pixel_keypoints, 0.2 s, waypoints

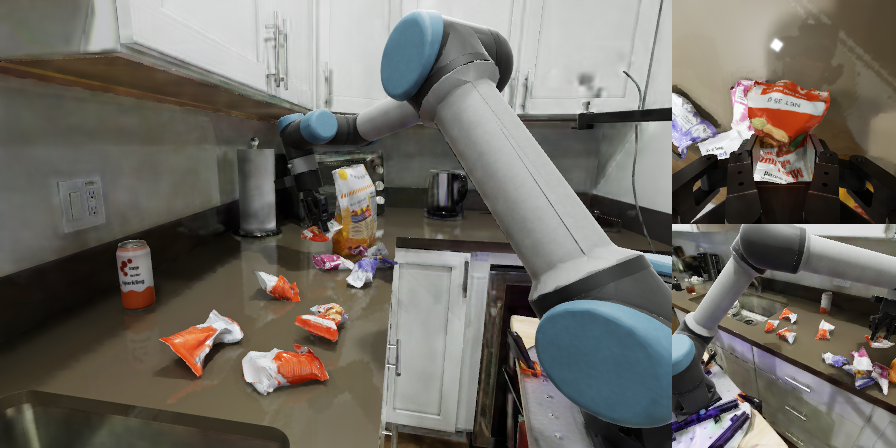R -43 9 987, 26 95 15, -44 -2 90, 42. Camera 321, 1 -98 -21

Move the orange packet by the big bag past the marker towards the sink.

R470442489483507509480506473
